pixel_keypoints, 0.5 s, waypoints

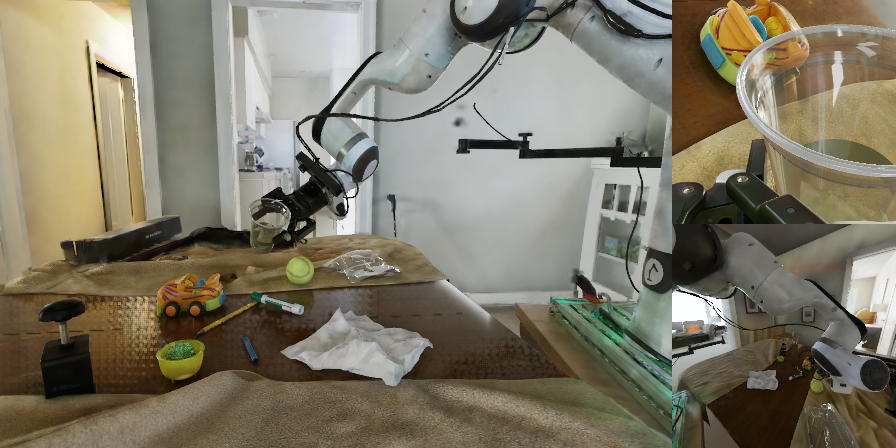R -167 13 847, -74 54 -39, -67 -64 38, 77. Camera 282, 0 -99 -17

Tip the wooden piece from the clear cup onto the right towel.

R477464558444517589428476582
